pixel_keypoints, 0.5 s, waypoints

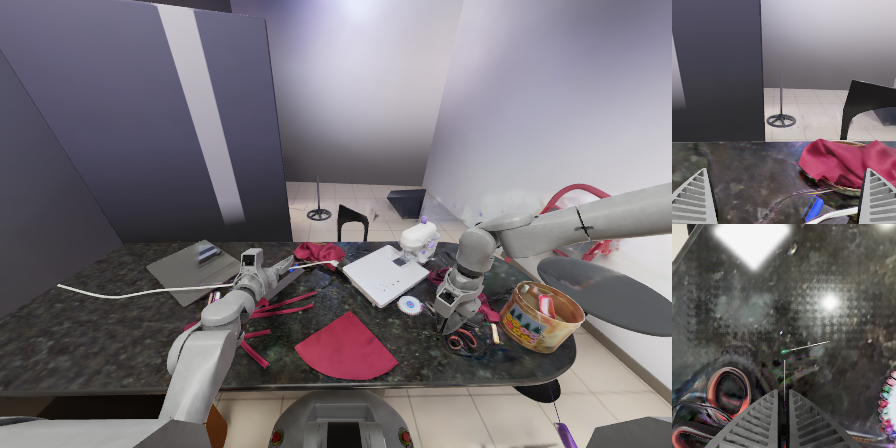R 331 325 637, 0 86 50, -60 -40 69, 5. L -221 123 734, 1 -22 97, 100 0 -1, 119. Base. Camera 614, 0 -86 -50

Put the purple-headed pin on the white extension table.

R618616501608658507604653496 L427574500458551500419551500
